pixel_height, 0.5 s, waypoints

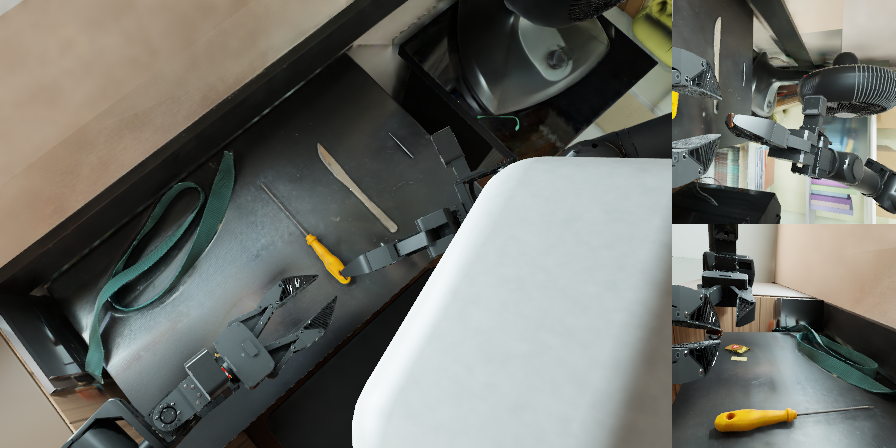R 22 753 120, -89 32 -33, 26 94 22, 10. L -20 751 90, 73 18 65, 67 0 -75, 35. Camera 877, 0 97 24, 100 0 0

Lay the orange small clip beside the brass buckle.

R351270124500500500493 L340281121500501500499
